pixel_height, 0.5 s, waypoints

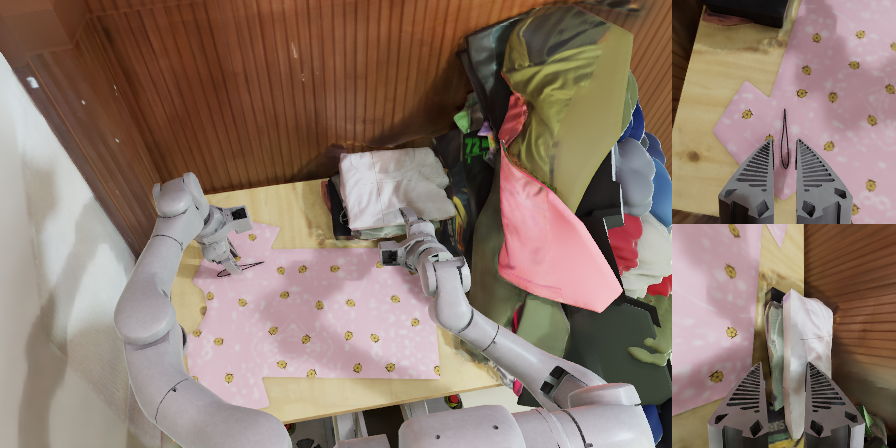R 162 1198 725, -10 67 74, -9 -74 66, 76. L -256 1260 659, 16 98 6, 31 0 -95, 40. Camera 1303, 0 85 52, 100 1 0

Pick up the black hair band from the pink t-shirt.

R405227105500500500500 L237267021500500500501
